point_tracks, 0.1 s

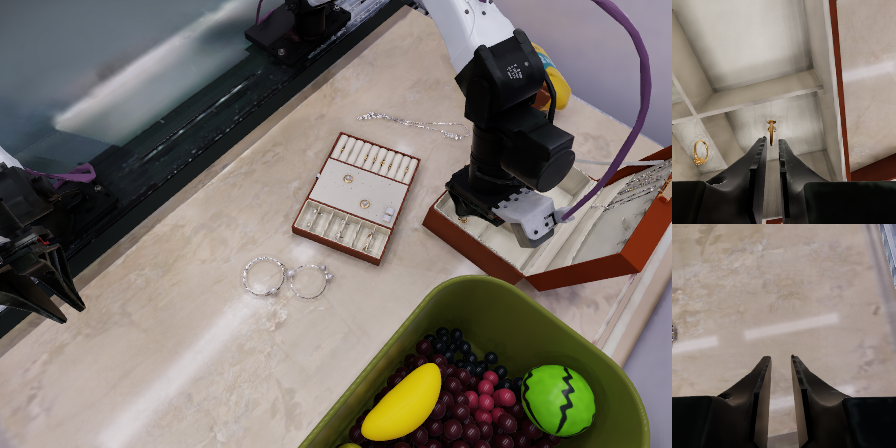R -301 95 479, 52 82 23, -77 57 -29, 16. L 213 -20 694, 17 66 73, -83 50 -26, 10. Camera 645, 2 -45 -89
0: (-10.6, 220.7, 0.451)
1: (80.8, 299.6, 0.484)
2: (49.8, 319.9, 0.474)
10: (472.8, 153.5, 0.606)
11: (460.8, 216.1, 0.690)
12: (474.8, 206.8, 0.698)

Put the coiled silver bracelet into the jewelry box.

0: (-10.5, 220.7, 0.451)
1: (80.9, 299.6, 0.484)
2: (49.7, 319.9, 0.474)
10: (464.8, 123.4, 0.558)
11: (457.3, 199.2, 0.634)
12: (472.9, 190.0, 0.641)
